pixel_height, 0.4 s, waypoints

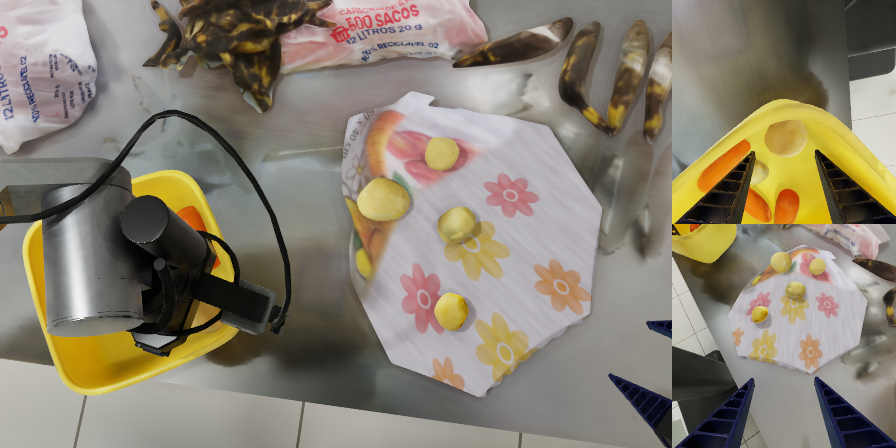R 280 664 41, -51 74 43, 64 0 77, 61. L -154 780 102, 13 99 -5, -31 0 -95, 61. Camera 838, 0 97 24, 100 0 0

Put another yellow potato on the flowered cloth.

R637353173500500500501 L205310026499500500497
